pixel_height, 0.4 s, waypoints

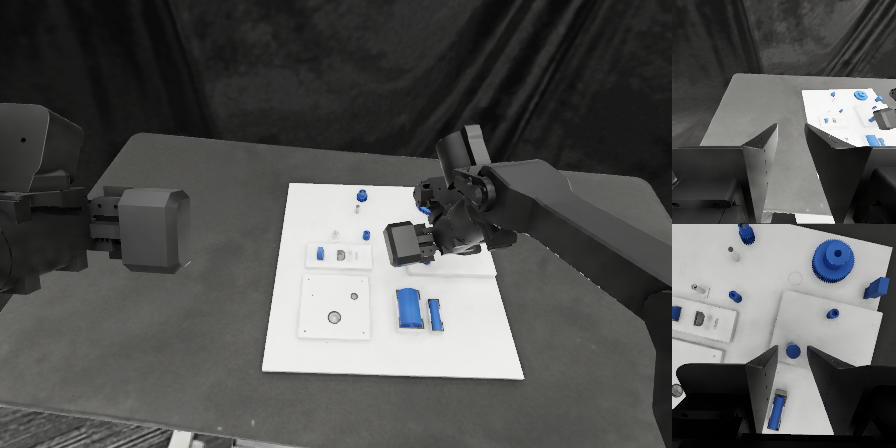R 171 487 337, -7 94 34, 98 0 20, 33. L -198 263 223, 6 63 77, 100 -1 -7, 30. Camera 547, 2 78 62, 100 -2 0

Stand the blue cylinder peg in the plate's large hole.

R430254047500500500501 L124210283500500500499
